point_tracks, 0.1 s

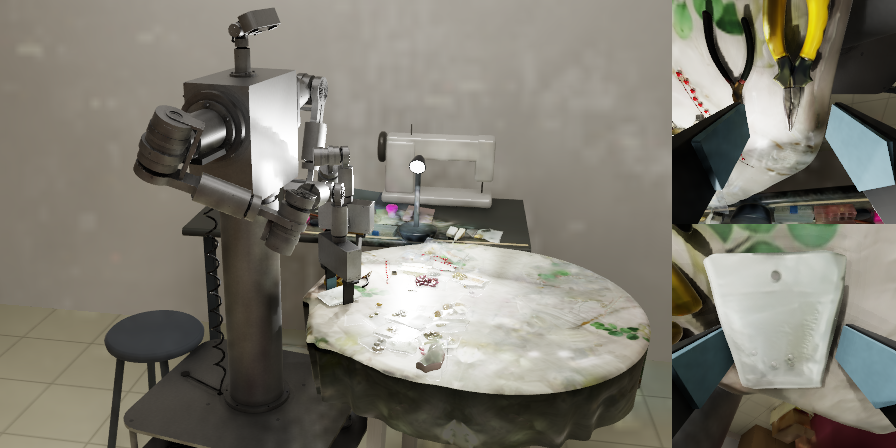R 9 183 1982, 0 93 36, 50 31 -81, 81. L 31 74 2117, 2 93 38, -94 -11 33, 60. Camera 869, 0 -94 -34
0: (339.4, 251.1, 1.940)
1: (330.2, 285.4, 2.023)
2: (349.2, 299.8, 1.941)
10: (346.1, 210.6, 2.072)
11: (333.6, 248.1, 2.130)
12: (360.1, 251.5, 2.104)

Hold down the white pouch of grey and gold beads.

0: (339.4, 251.1, 1.940)
1: (330.2, 285.3, 2.024)
2: (349.3, 299.9, 1.941)
10: (346.1, 210.6, 2.072)
11: (333.7, 248.1, 2.130)
12: (360.1, 251.5, 2.104)
